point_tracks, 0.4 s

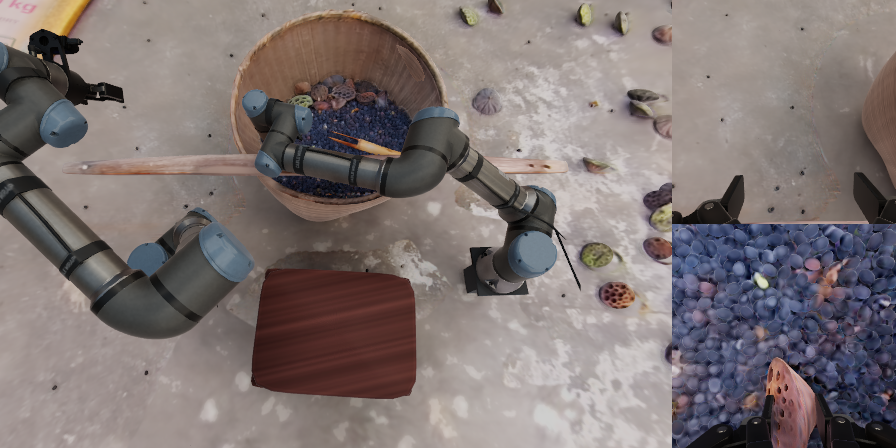R -180 -240 1256, 15 33 93, 34 87 -36, 36. L -576 -309 863, -1 -14 99, 100 -4 0, 88. Camera 1324, 0 -34 -94
0: (276.0, 139.5, 1.144)
1: (284.1, 151.8, 1.266)
2: (288.6, 164.2, 1.246)
10: (68.3, 88.0, 0.744)
11: (126.4, 98.9, 0.863)
12: (83.2, 100.6, 0.862)

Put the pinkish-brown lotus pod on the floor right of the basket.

0: (290.4, 114.6, 1.058)
1: (299.0, 134.4, 1.174)
2: (300.8, 139.0, 1.166)
